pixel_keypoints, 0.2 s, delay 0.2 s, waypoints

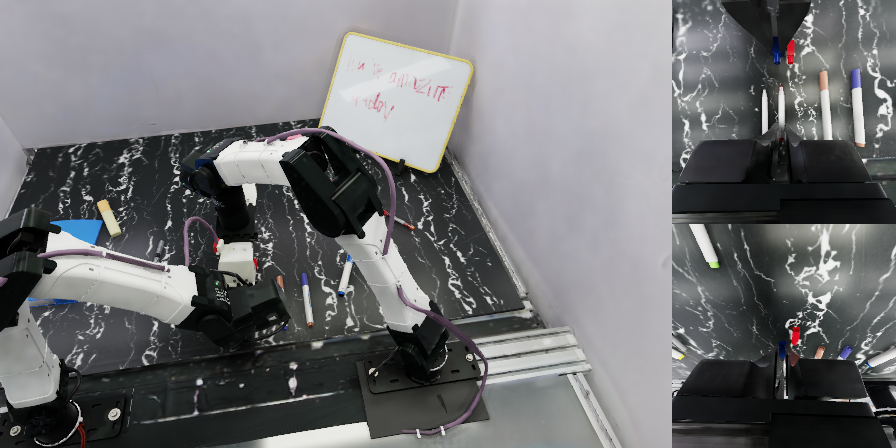R -194 72 913, 0 60 80, 100 -8 6, 10. L -177 167 837, -10 -13 99, 99 -5 9, 8. Camera 765, 0 -67 -75

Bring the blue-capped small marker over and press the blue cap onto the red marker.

R395503499402555499412554498 L395653491410618491401620493
